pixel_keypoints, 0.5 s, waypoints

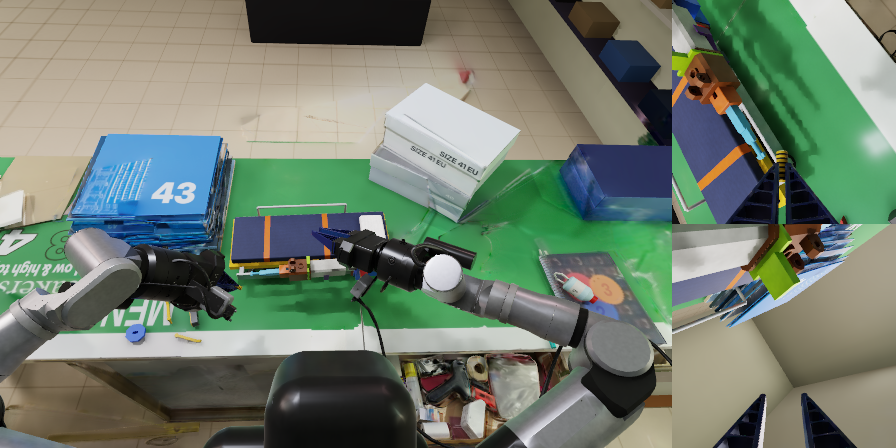R -36 19 836, -84 -24 48, -54 23 -81, 27. L -213 130 812, 50 27 82, -49 87 1, 7. Camera 922, 4 -59 -81

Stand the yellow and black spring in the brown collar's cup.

R530542507487514504477519510 L394553484428565499436560492
